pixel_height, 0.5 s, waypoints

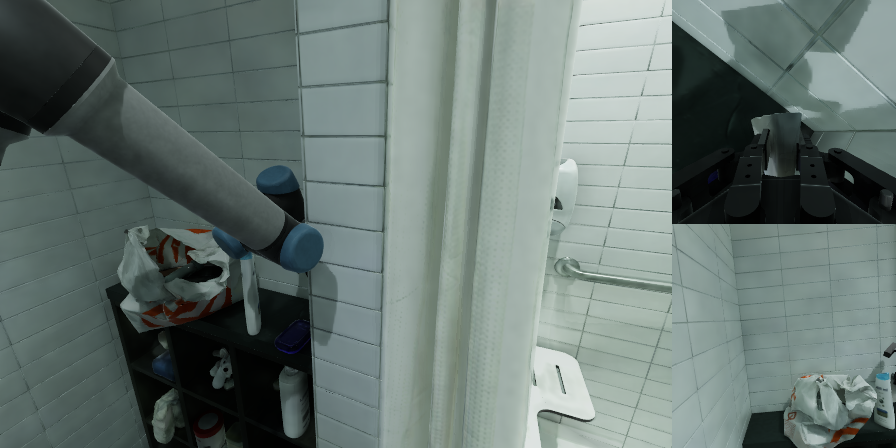R -60 366 743, 21 89 41, 94 -29 15, 21. Camera 798, -1 31 95, 100 2 0

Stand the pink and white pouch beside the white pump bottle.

R300267432505544507479
